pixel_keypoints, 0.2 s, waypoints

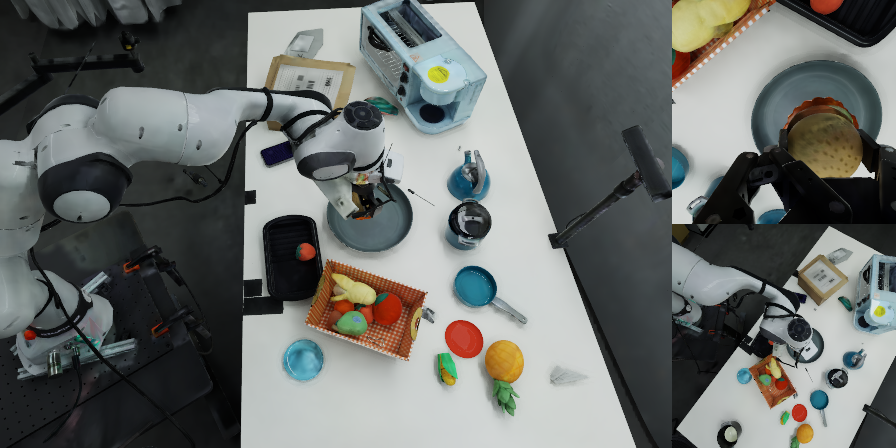R 60 -50 1072, 4 41 91, -57 -74 36, 65. Camera 1122, 1 -46 -89

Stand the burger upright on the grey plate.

R540416575541463573532445559
